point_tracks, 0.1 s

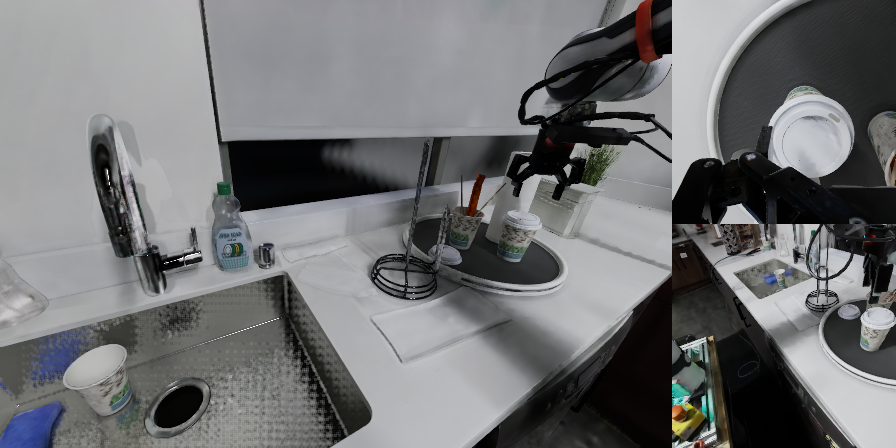R 502 -65 659, -3 91 41, -98 -10 16, 88. Camera 406, 5 -91 -42
0: (552.4, 149.5, 0.610)
1: (558.8, 200.3, 0.651)
2: (511.6, 196.5, 0.668)

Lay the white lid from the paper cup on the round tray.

0: (545.6, 154.0, 0.637)
1: (551.4, 203.0, 0.677)
2: (505.8, 198.1, 0.697)
